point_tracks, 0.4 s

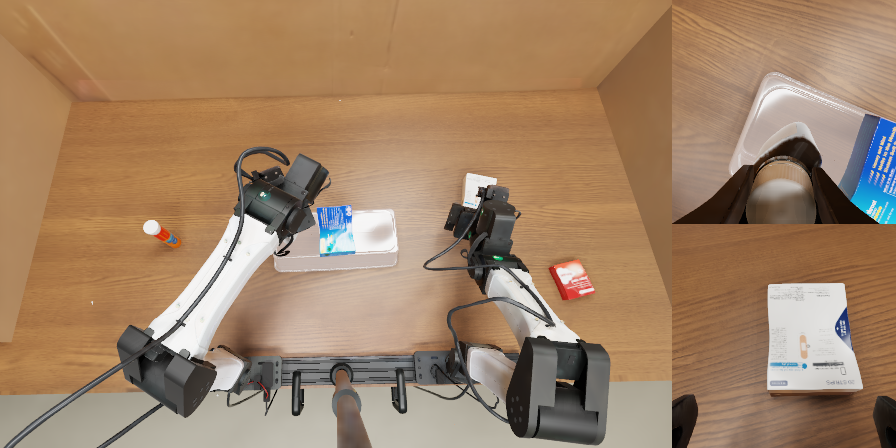R 333 -30 868, 19 -48 86, 97 22 -9, 94. L -106 -7 753, -14 3 99, 91 -39 14, 30. Camera 912, 0 -32 -95
0: (483.0, 236.9, 0.765)
1: (451.0, 206.3, 0.873)
2: (499.1, 216.7, 0.863)
10: (285.3, 217.8, 0.634)
11: (296.2, 215.9, 0.756)
12: (273.8, 225.3, 0.749)

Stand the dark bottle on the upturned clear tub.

0: (488.9, 239.2, 0.779)
1: (455.6, 208.4, 0.885)
2: (503.2, 217.8, 0.877)
10: (285.4, 218.0, 0.634)
11: (295.0, 216.4, 0.756)
12: (274.8, 224.8, 0.750)
